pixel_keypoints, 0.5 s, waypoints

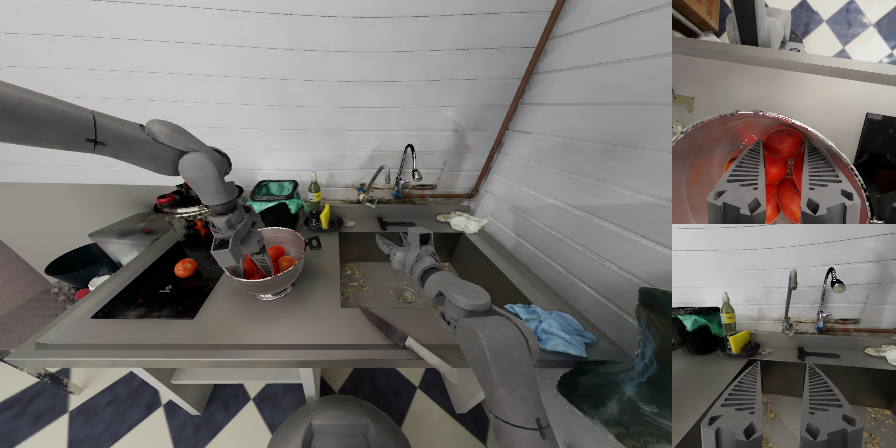R 188 46 660, -14 -32 94, 99 -7 12, 76. L -233 165 561, 7 83 55, -98 16 -10, 72. Base. Camera 514, 1 -84 -54

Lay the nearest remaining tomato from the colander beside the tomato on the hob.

R570543500539521499567518501 L409538504409587505437579503
